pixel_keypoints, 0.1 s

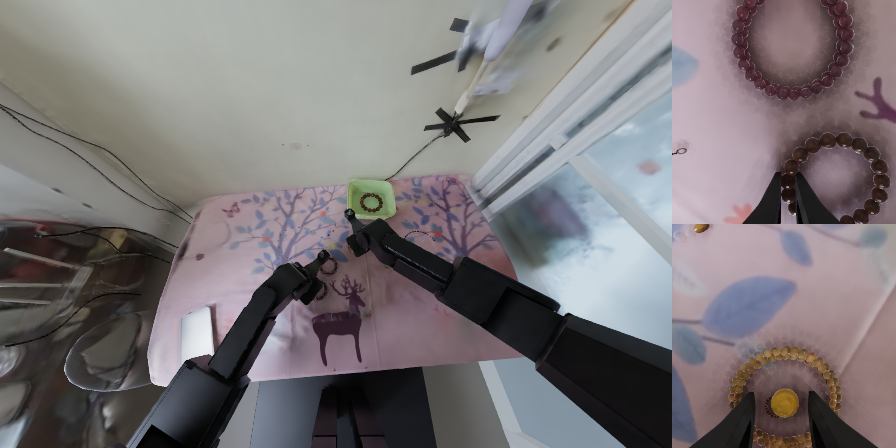R 75 72 646, -14 29 95, 85 -46 27, 31. L -80 185 583, 15 33 93, 75 58 -32, 8. Base. Camera 612, 0 -50 -87

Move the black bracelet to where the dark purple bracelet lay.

R532520495515539492529526497 L460584469476592476471585472
